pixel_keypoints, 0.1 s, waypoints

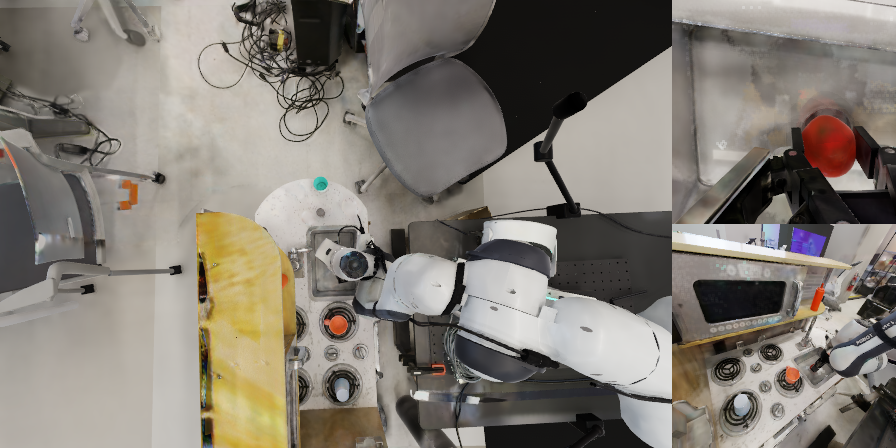R -1 131 1116, -12 9 99, 19 98 -6, 42. Camera 1078, 0 -6 -100

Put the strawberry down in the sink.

R503558503498552501499560504
